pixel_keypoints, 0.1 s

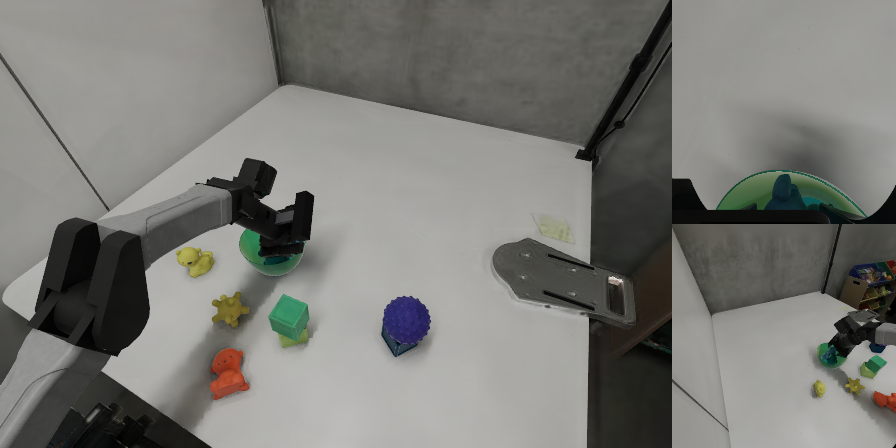R -108 44 796, 55 35 75, -7 92 -38, 55. Camera 668, -3 -69 -72

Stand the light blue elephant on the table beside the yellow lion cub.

R415501500455506500451552500
